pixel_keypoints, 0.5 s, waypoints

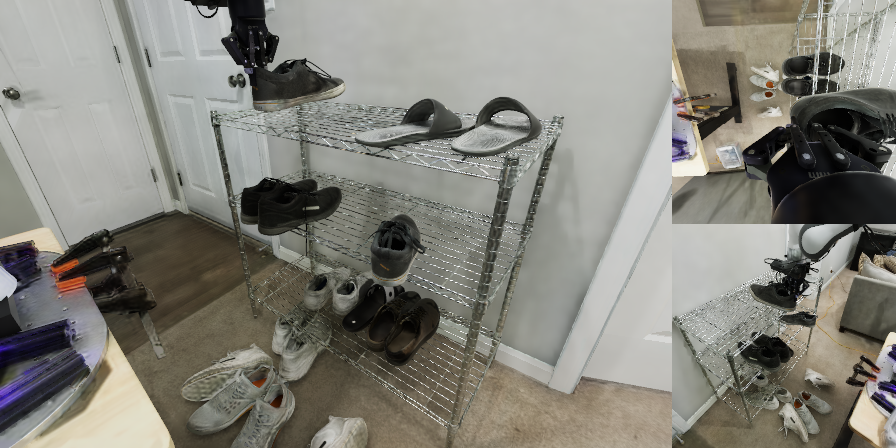R -177 -325 734, 4 87 49, 66 -39 64, 18. Camera 316, -3 -88 -47

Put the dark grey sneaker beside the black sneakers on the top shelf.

R443201590445287589451287573
